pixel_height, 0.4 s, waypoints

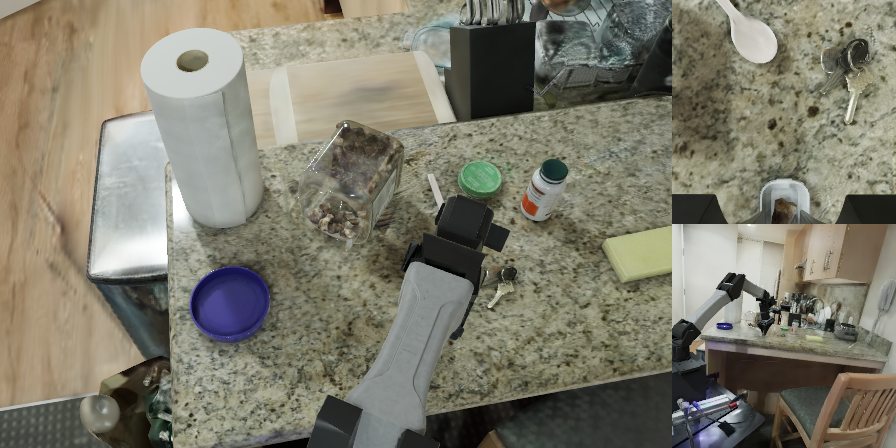R 138 791 356, 18 93 32, 88 0 -48, 29. Camera 817, 0 83 56, 100 -1 0

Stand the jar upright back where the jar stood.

R433320071499498501499
